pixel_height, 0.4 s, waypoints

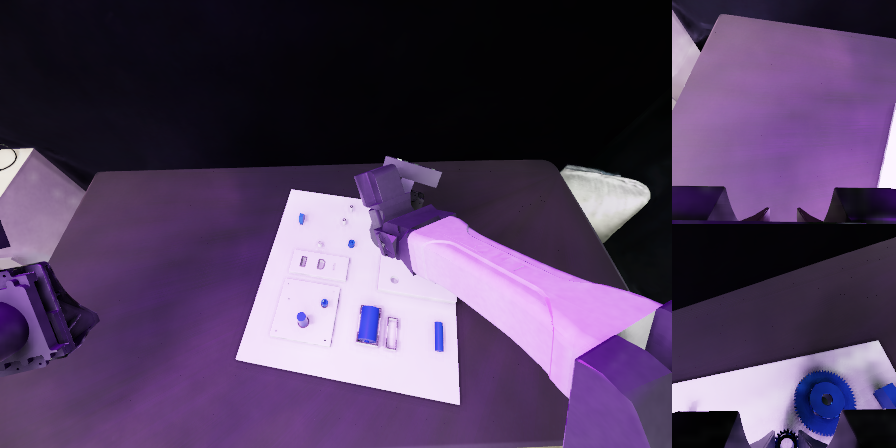R 119 517 311, 27 66 70, 93 1 -37, 18. L -323 372 80, -15 75 64, 97 0 23, 24. Camera 554, 0 85 52, 100 0 0

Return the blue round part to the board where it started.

R390232023497501501482 L080324181500500500501
